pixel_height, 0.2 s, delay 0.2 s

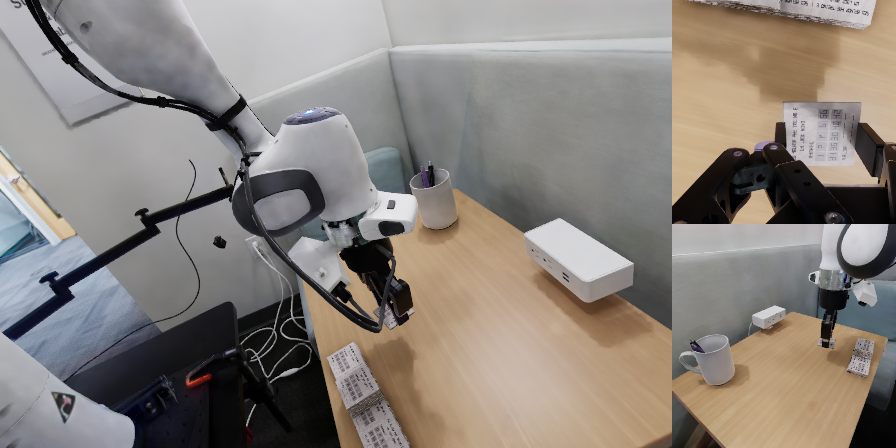R -70 429 420, -1 100 0, -47 0 88, 54. Camera 503, -19 49 85, 93 37 0

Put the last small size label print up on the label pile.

R369339079502409499484
